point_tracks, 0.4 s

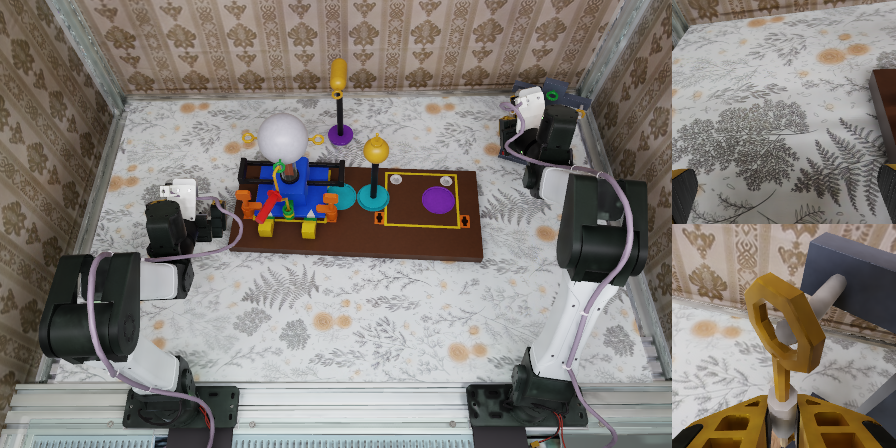R 370 -219 1078, -12 -61 79, 97 -23 -4, 10. L -299 -39 1050, -7 -57 82, 100 -1 8, 93. Camera 959, -3 -50 -87
0: (535.5, 148.1, 0.983)
1: (504.4, 121.9, 1.078)
2: (518.6, 118.4, 1.077)
10: (180.3, 239.4, 0.952)
11: (218.6, 204.8, 1.055)
12: (162.5, 205.0, 1.046)

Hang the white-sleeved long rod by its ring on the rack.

0: (536.1, 147.1, 0.984)
1: (507.2, 120.1, 1.078)
2: (516.6, 118.1, 1.077)
10: (180.3, 239.3, 0.952)
11: (218.6, 204.7, 1.055)
12: (162.5, 204.8, 1.045)
